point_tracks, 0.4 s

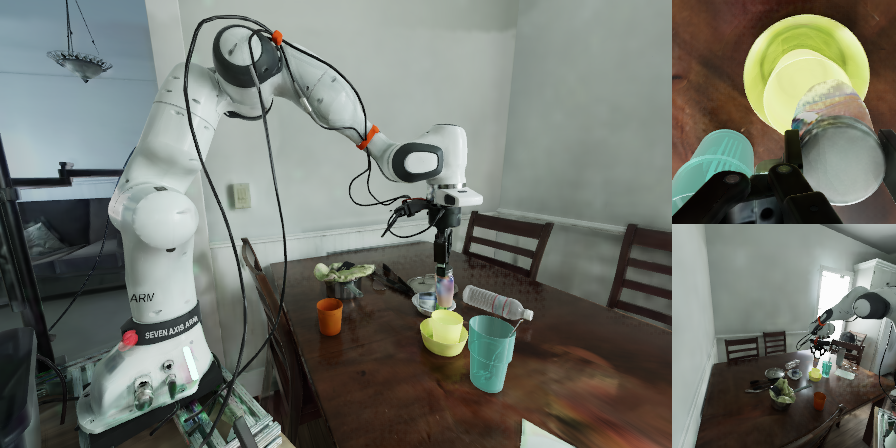R 272 115 691, 5 98 21, 48 -20 85, 42. Camera 485, -3 -98 -21
0: (444.1, 222.9, 0.666)
1: (440.8, 273.4, 0.664)
2: (444.3, 264.9, 0.717)

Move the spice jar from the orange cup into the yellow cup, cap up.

0: (450.6, 223.9, 0.656)
1: (447.1, 272.1, 0.672)
2: (448.3, 269.1, 0.691)
